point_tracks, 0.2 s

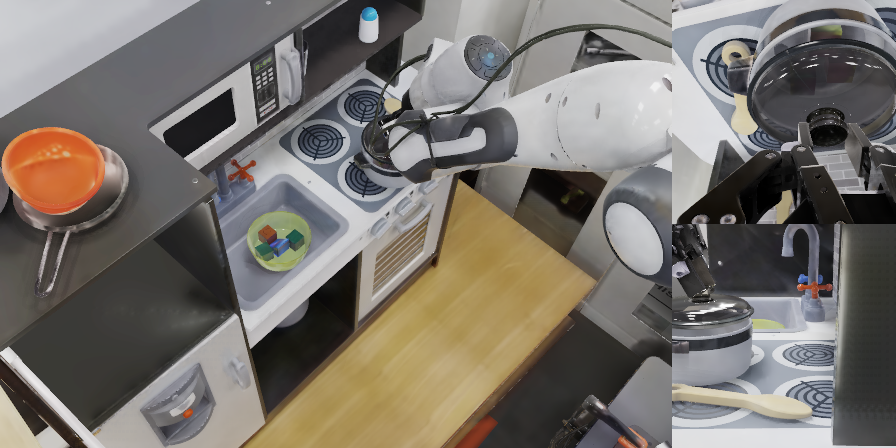R 109 -175 1239, -27 14 95, -84 45 -30, 31. Camera 1031, 0 -57 -82
0: (422.7, 106.6, 1.124)
1: (408.1, 121.0, 1.246)
2: (385.0, 132.5, 1.231)

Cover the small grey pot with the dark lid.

0: (423.2, 107.4, 1.122)
1: (401.4, 125.4, 1.239)
2: (392.4, 129.9, 1.233)
